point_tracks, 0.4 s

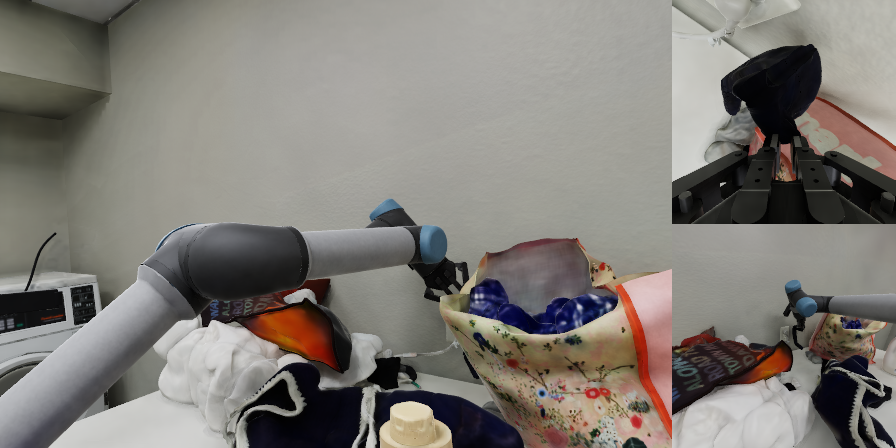R 302 185 960, 65 75 -12, 74 -66 -10, 10. Camera 444, -6 -100 -1
0: (430.7, 263.8, 0.975)
1: (460.5, 307.0, 0.962)
2: (470.4, 298.9, 0.959)

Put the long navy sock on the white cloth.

0: (413.7, 198.9, 0.923)
1: (436.5, 244.9, 0.944)
2: (444.4, 241.0, 0.937)
